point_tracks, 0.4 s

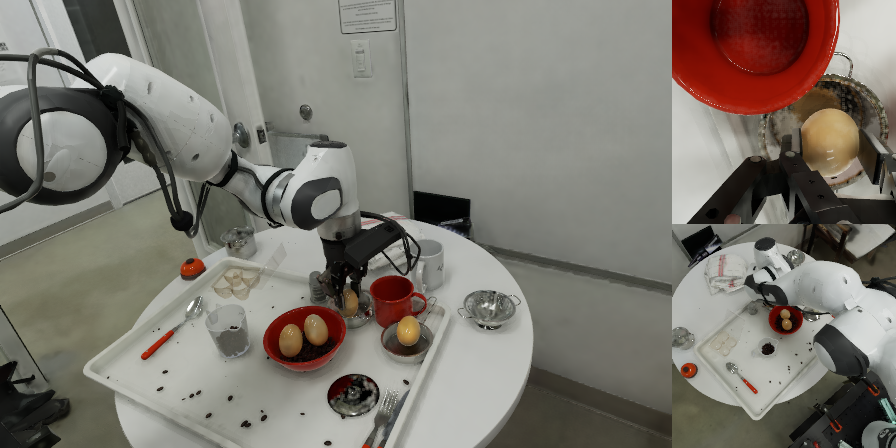R 26 159 904, 13 88 46, -70 41 -59, 41. Camera 620, -13 -88 -46
0: (341.3, 250.5, 0.849)
1: (357.6, 291.0, 0.922)
2: (338.0, 305.6, 0.886)

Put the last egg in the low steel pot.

0: (341.7, 250.7, 0.850)
1: (351.9, 295.6, 0.912)
2: (345.0, 300.8, 0.899)
